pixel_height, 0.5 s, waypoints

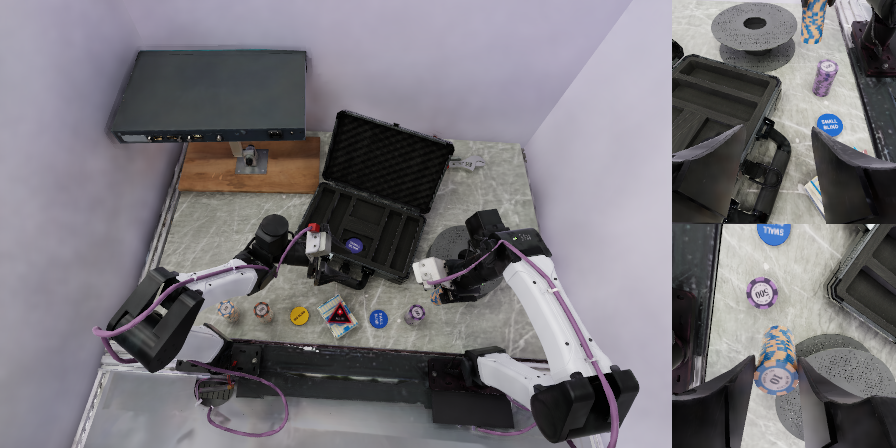R 260 789 237, -48 87 -7, -18 -3 98, 39. L 36 800 305, 99 13 -4, -4 -1 -100, 61. Camera 956, 2 89 46, 100 -2 0

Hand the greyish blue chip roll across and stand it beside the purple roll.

R453312095501495483486 L345263156500500500501
